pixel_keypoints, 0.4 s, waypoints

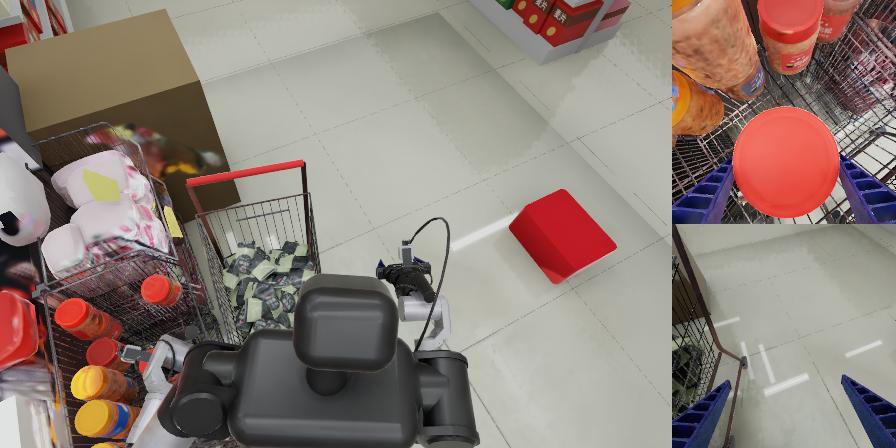R 199 114 1296, -12 -43 89, 99 -10 9, 103. L -539 419 1196, -59 32 74, 15 -86 49, 88. Camera 1421, 2 -48 -87

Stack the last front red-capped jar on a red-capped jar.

L285673441284659441272693457
